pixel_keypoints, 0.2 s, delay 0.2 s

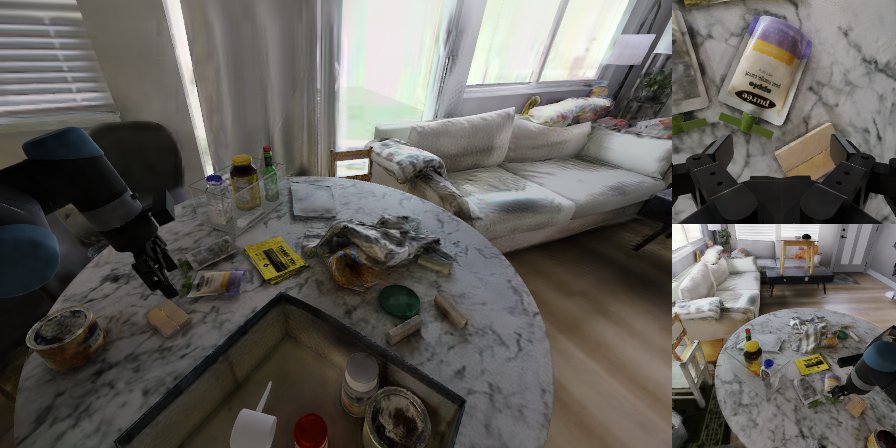R -326 111 586, 24 78 57, 45 43 -78, 85. Camera 494, 2 -83 -56

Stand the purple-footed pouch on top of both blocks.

R295504565354537552337590543
